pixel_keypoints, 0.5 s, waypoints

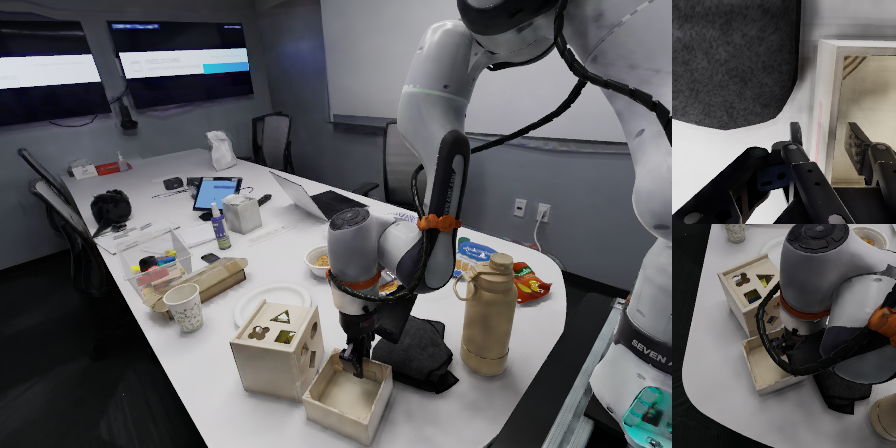R 55 300 689, 9 91 41, -45 41 -79, 37. Camera 603, -10 -90 -42

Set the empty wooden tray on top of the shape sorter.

R522643498531696496521723503
